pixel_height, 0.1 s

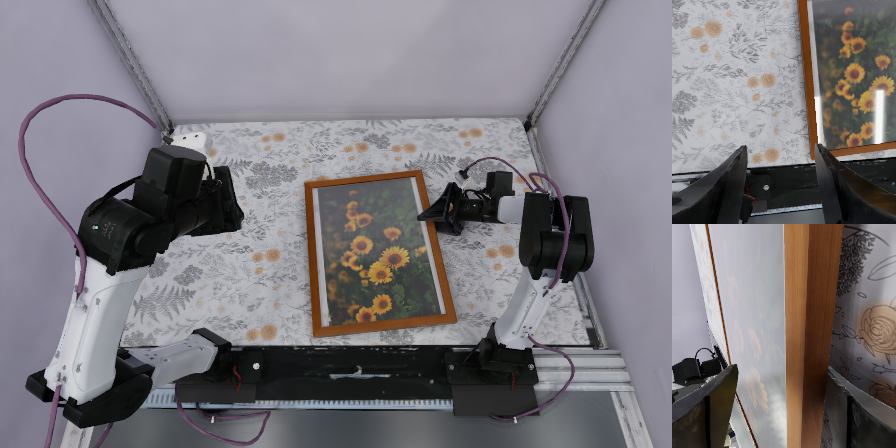R 222 917 521, -82 46 34, 50 86 2, 65. L -209 598 358, 11 71 70, 99 -16 0, 52. Camera 959, -2 87 49, 100 2 0

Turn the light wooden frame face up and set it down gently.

R429219042503502480499 L224213361500500500501
